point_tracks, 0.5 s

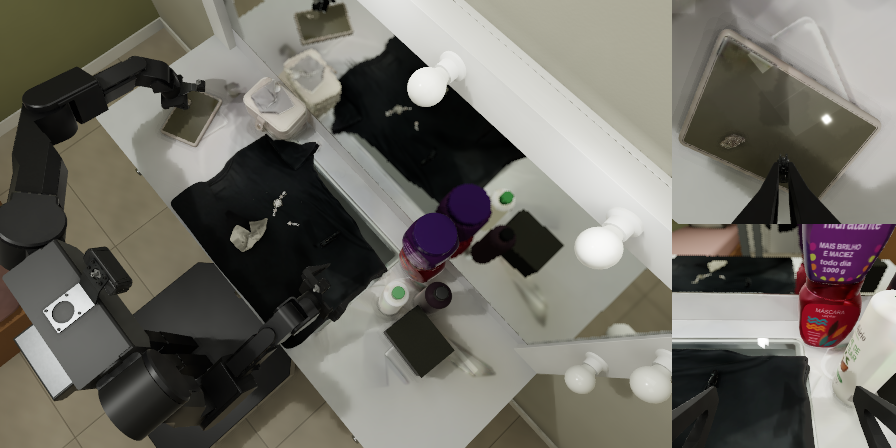R 8 150 1206, 71 -47 52, 65 72 -24, 99. L -479 -374 1456, 12 26 96, 11 96 -27, 7. Camera 1367, 0 -29 -96
0: (304.7, 307.1, 1.143)
1: (324.3, 264.4, 1.220)
2: (353.8, 298.6, 1.192)
10: (166.7, 85.1, 1.341)
11: (184.6, 109.6, 1.453)
12: (184.5, 102.2, 1.460)

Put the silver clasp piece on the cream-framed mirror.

10: (178.0, 93.8, 1.379)
11: (194.3, 116.4, 1.491)
12: (194.1, 111.0, 1.497)
